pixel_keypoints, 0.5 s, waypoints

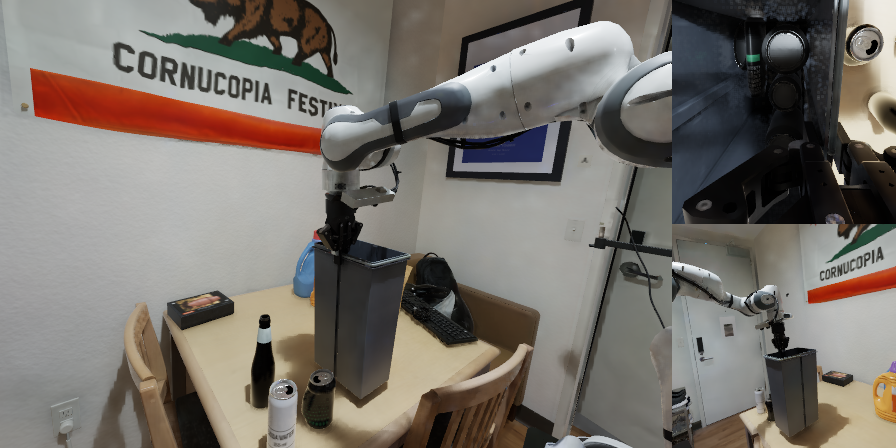R 12 85 706, 0 97 23, -74 15 -65, 15. Camera 569, 7 -98 -17

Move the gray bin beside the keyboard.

R557478664556538650552540667
